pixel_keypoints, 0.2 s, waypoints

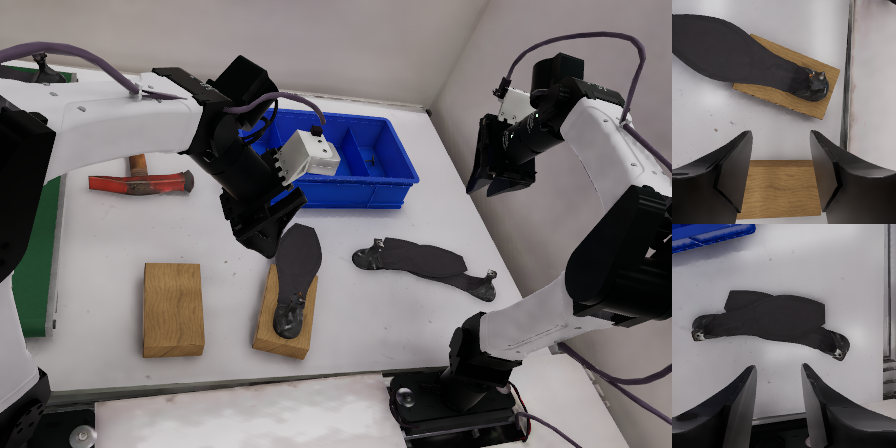R 241 -65 902, -31 22 93, 95 14 28, 36. L -92 14 736, 47 54 70, 31 65 -70, 46. Camera 715, 30 -65 -69

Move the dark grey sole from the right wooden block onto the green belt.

R690406500629437499660445501 L405449503461565478458513491
